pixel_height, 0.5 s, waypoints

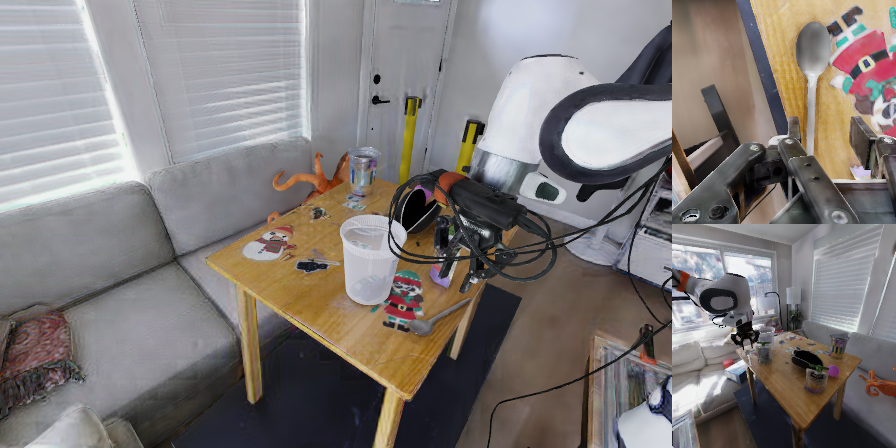R 211 384 438, -19 97 -14, -58 1 82, 41. Camera 468, 1 53 84, 100 -2 0

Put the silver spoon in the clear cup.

R442312015500503502499
